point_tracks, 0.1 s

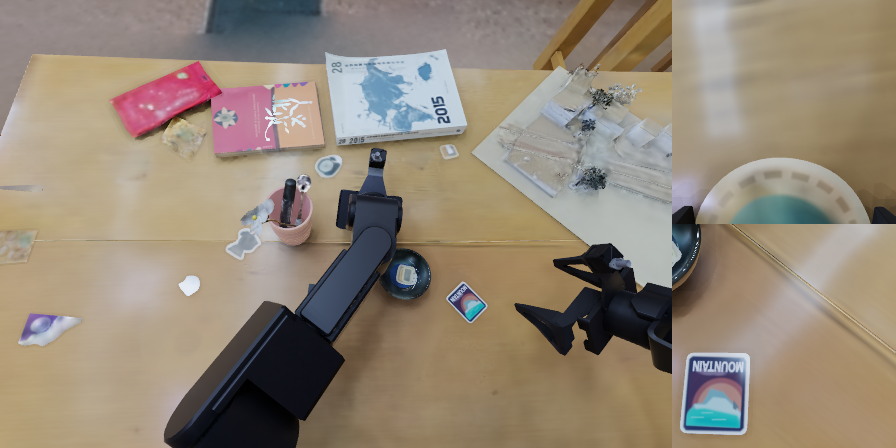R 304 92 497, -46 -18 87, 74 -62 27, 95. L 59 -27 657, 3 -9 100, 99 13 -2, 62. Camera 617, 3 -35 -94
0: (646.1, 322.0, 0.393)
1: (519.9, 313.9, 0.482)
2: (565.2, 261.4, 0.513)
10: (371.4, 214.2, 0.537)
11: (387.8, 213.0, 0.656)
12: (345.6, 207.5, 0.657)

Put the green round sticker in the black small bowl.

0: (645.9, 322.0, 0.393)
1: (519.4, 314.4, 0.482)
2: (565.6, 260.9, 0.513)
10: (368.9, 215.7, 0.540)
11: (383.8, 214.5, 0.659)
12: (344.7, 209.3, 0.660)
